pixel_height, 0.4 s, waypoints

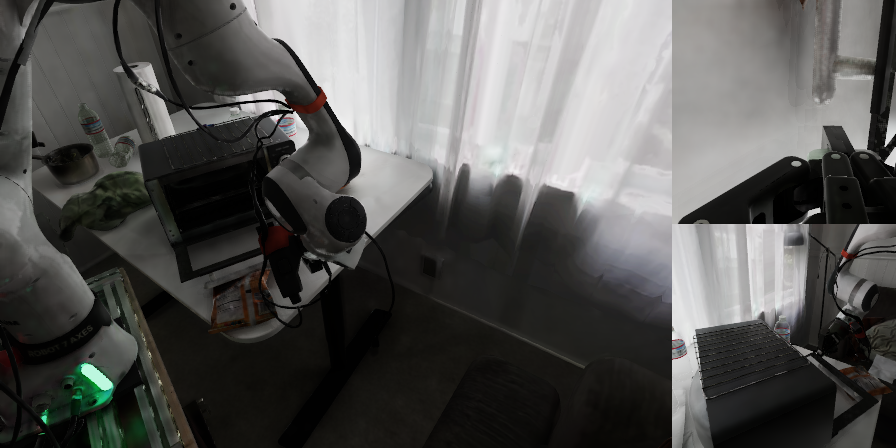R -125 589 662, -34 71 62, -32 -70 63, 0. Camera 627, -4 62 78, 100 7 0

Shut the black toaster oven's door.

R291213120478502487501
